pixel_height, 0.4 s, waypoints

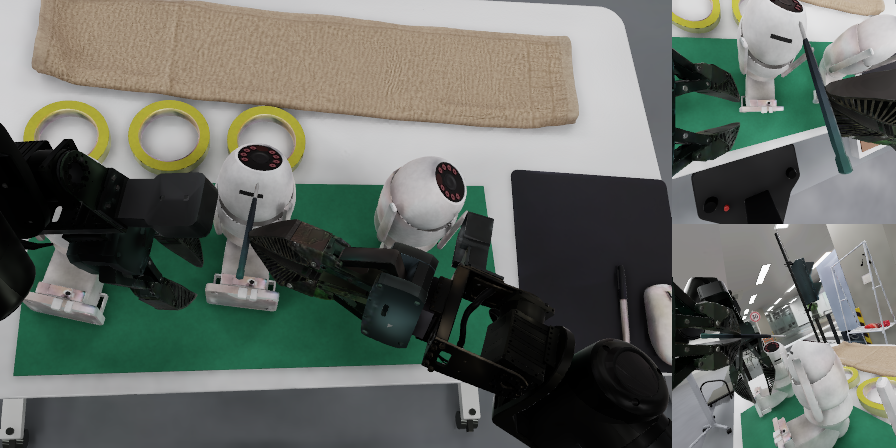R 14 609 210, -91 14 38, -3 92 -40, 7. L -58 738 209, 45 89 -6, -12 0 -99, 33. Camera 851, 13 93 35, 99 -14 0

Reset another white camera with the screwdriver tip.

R246241241484508501493 L186274108499500499501
